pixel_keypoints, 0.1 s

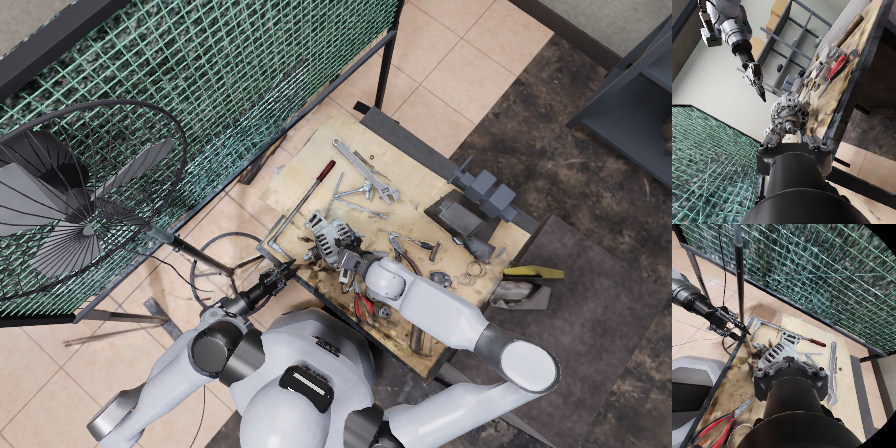R 0 45 1300, -40 -31 86, 39 -91 -15, 0. L -128 129 1385, 78 -57 25, 23 63 74, 37. Camera 1454, 0 -22 -98

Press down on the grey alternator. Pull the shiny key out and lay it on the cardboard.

R517549509498531508500522508 L431594504464566501460552506
